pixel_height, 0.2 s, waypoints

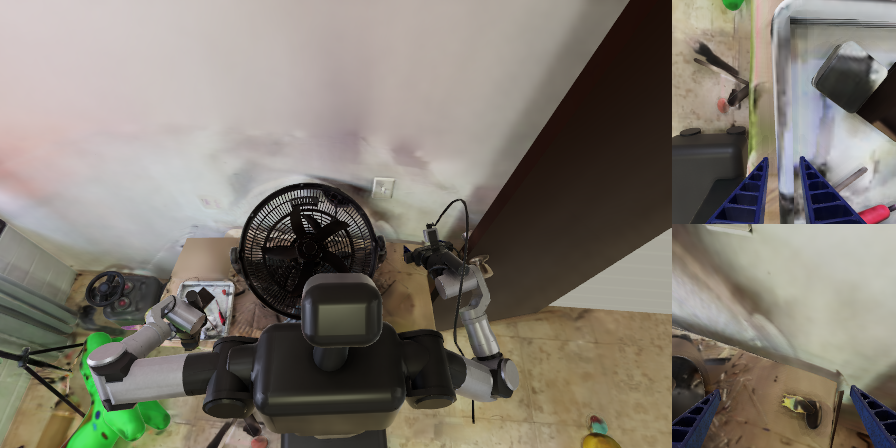R 312 1163 612, -23 57 79, 96 -1 28, 103. L -473 1360 328, -17 98 -1, -3 0 100, 27. Camera 1390, 1 86 51, 100 -2 0

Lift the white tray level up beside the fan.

L198338023500500500473
